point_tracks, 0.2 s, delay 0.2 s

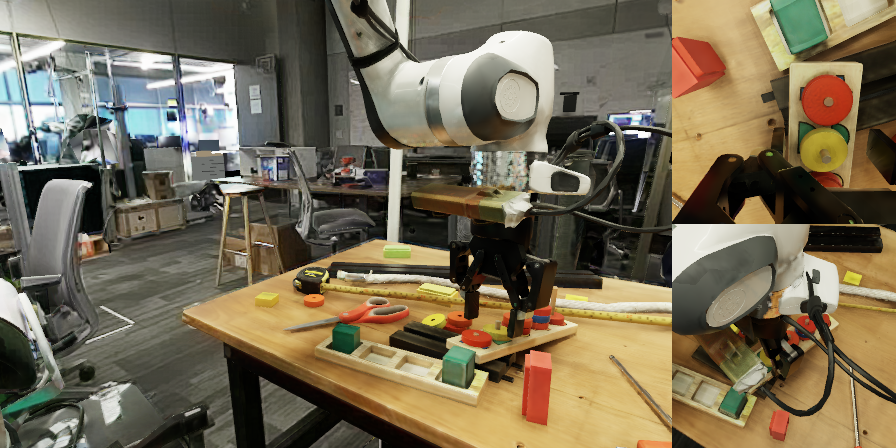R 200 127 543, -4 99 14, -52 -14 84, 60. Camera 298, -3 -98 -22
0: (500.9, 230.7, 0.526)
1: (519.5, 334.1, 0.509)
2: (467.7, 313.2, 0.576)

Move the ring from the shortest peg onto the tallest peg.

0: (487.0, 233.8, 0.511)
1: (505.3, 340.3, 0.494)
2: (453.8, 318.2, 0.560)
